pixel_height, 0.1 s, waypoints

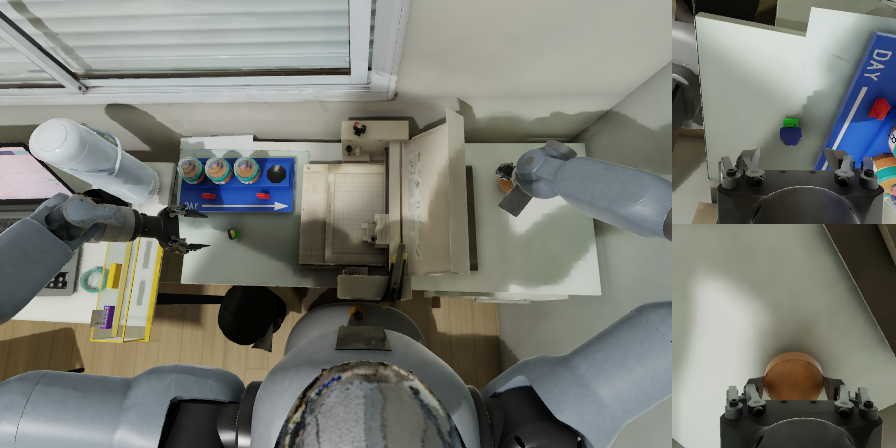R 423 982 335, 20 94 27, -80 0 59, 64. L -363 912 193, 57 82 9, -15 -1 99, 72. Camera 1002, -4 97 22, 100 5 0

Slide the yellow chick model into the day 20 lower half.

R513181021500500500459 L209231080501502501499
